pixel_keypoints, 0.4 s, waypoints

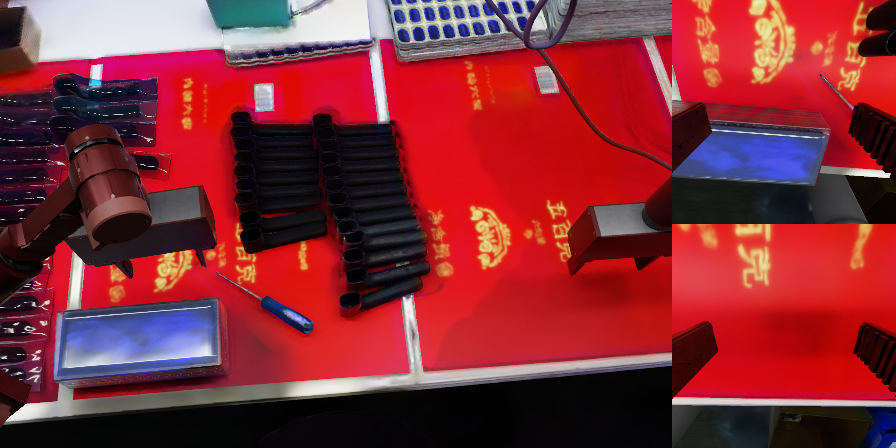R 395 57 948, -1 41 91, 100 -7 4, 92. L -232 52 889, -1 42 91, 98 -15 8, 92. Camera 949, 0 -42 -91

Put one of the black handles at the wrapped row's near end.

L400448549450493545373520543
